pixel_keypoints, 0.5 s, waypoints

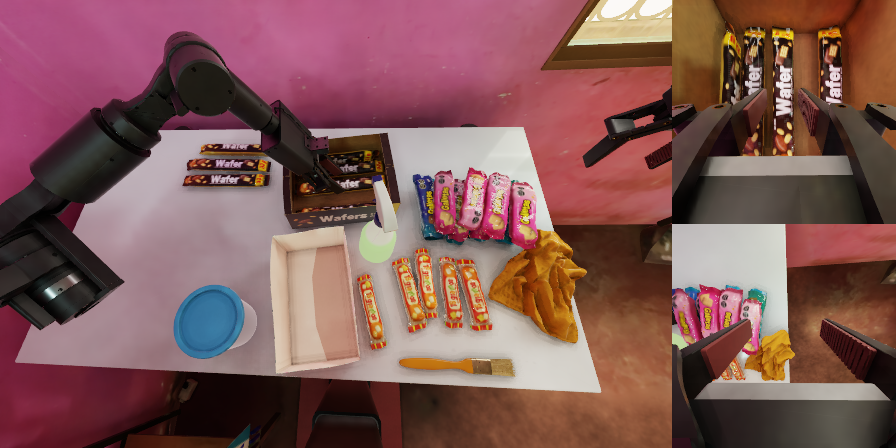R 461 -100 448, 7 36 93, 99 5 -9, 85. L 2 -102 633, 51 29 81, 9 92 -39, 41. Camera 582, -5 -39 -92

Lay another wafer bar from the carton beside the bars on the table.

R858330503 L471400522503457516501419520
